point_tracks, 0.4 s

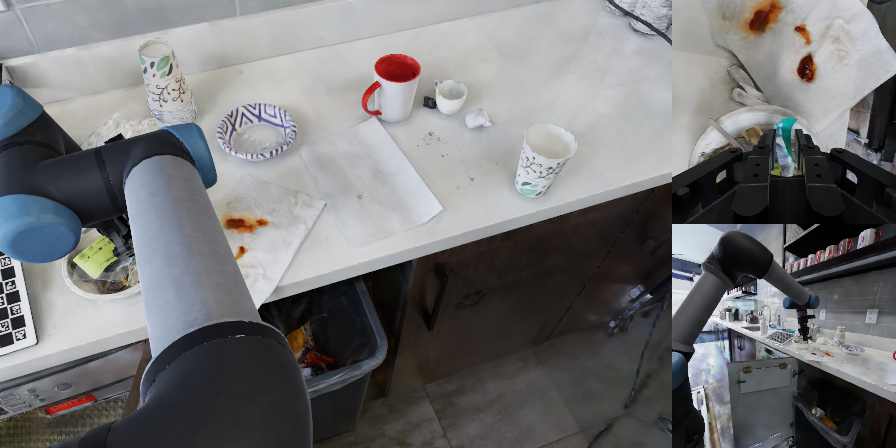R -295 29 818, 21 50 84, 47 70 -54, 17. Camera 759, 0 -61 -80
0: (91.8, 200.3, 0.717)
1: (135.7, 234.8, 0.828)
2: (142.5, 252.5, 0.808)

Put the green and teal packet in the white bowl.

0: (94.7, 204.2, 0.725)
1: (136.6, 235.0, 0.839)
2: (145.7, 258.3, 0.812)
